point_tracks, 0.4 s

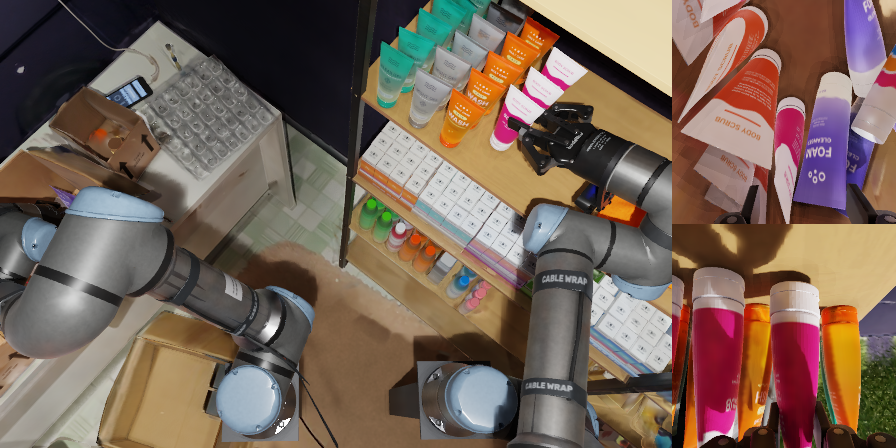R 293 -168 899, -69 -51 51, -68 70 -21, 25. L -598 -7 1350, 28 -1 96, -81 -54 23, 61. Camera 1463, 1 -31 -95
0: (589.5, 152.6, 0.838)
1: (529.0, 109.3, 0.904)
2: (511.5, 128.3, 0.895)
10: (46.6, 221.5, 1.235)
11: (73.7, 212.0, 1.359)
12: (97.6, 230.5, 1.340)

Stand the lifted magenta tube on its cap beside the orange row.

0: (587.3, 153.6, 0.845)
1: (529.6, 108.2, 0.912)
2: (507.9, 131.8, 0.900)
10: (58.9, 219.7, 1.265)
11: (84.5, 212.0, 1.390)
12: (106.6, 229.2, 1.372)
